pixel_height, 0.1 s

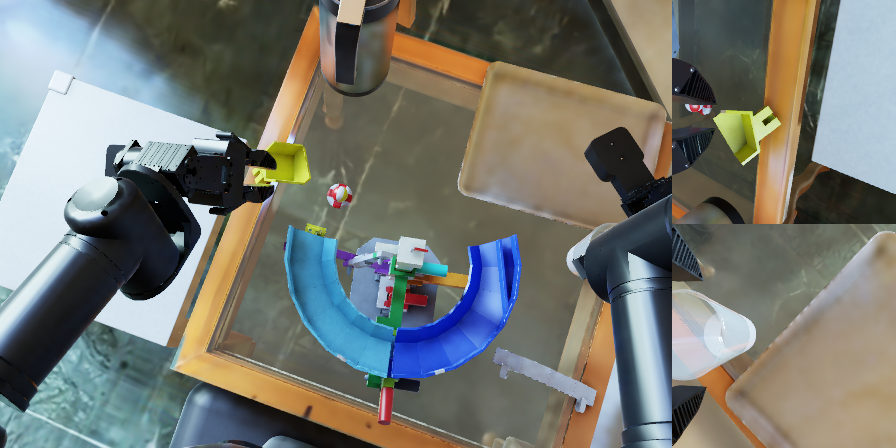R 367 979 152, 0 100 0, 88 0 48, 82. L -99 992 257, 42 89 19, 10 -25 96, 20. Camera 1086, 0 98 19, 100 0 0

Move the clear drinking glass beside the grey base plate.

R607250101500500500499 L265177094500500500499
